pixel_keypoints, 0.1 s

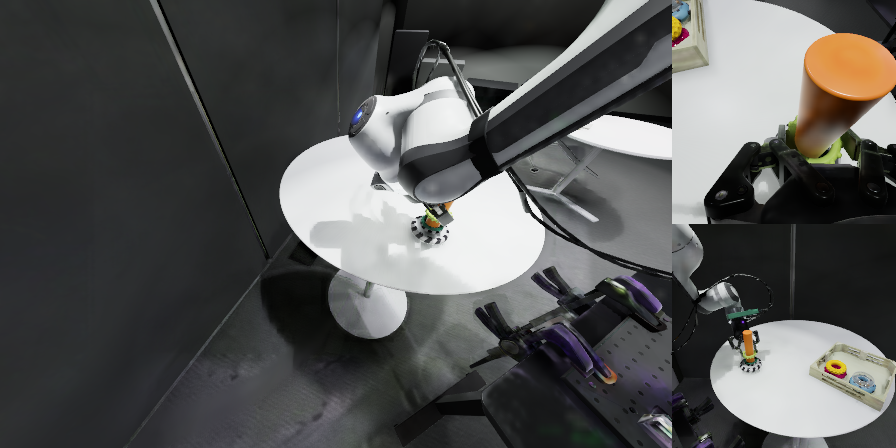R 274 -31 521, 69 40 60, 18 71 -68, 66. Camera 437, 1 -69 -72

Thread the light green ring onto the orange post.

R581453528597478498605495551
